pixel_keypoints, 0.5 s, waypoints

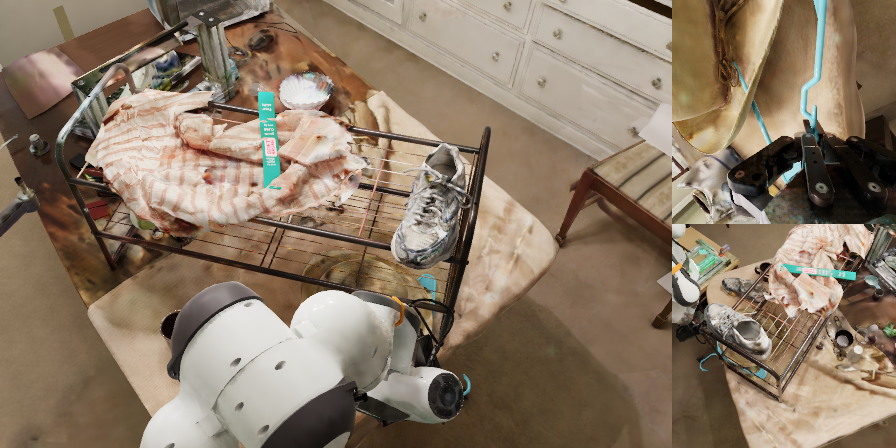R 55 338 1265, -33 22 92, 32 94 -11, 7. Camera 1245, 0 -62 -78

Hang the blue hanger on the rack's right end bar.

R584872379547868382552877383
